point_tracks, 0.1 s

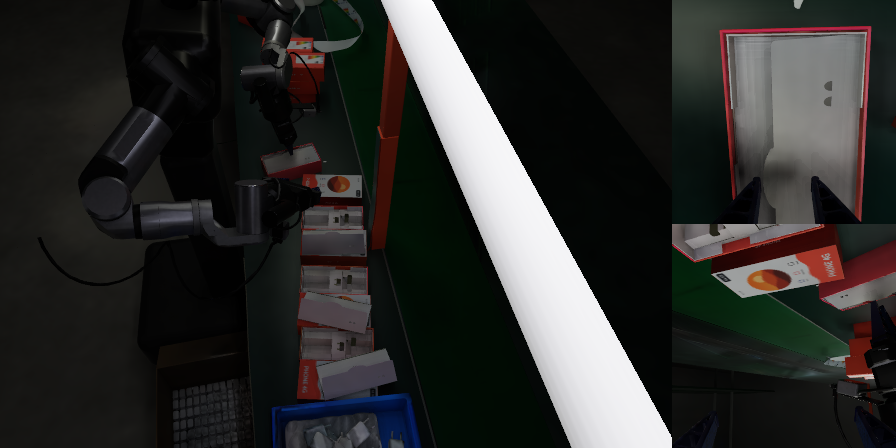R -85 -96 1260, 28 -20 94, -93 -28 23, 79. L -144 -233 1578, 20 55 81, 36 73 -58, 31. Camera 1177, 0 -62 -78
0: (283.5, 192.2, 1.148)
1: (320.3, 190.8, 1.249)
2: (283.8, 180.5, 1.271)
10: (279.0, 121.9, 1.481)
11: (292.5, 154.7, 1.564)
12: (287.6, 144.3, 1.593)

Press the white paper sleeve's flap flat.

0: (283.4, 192.3, 1.148)
1: (320.4, 190.9, 1.249)
2: (283.6, 180.5, 1.272)
10: (279.3, 123.2, 1.485)
11: (291.2, 152.6, 1.577)
12: (289.2, 148.5, 1.588)
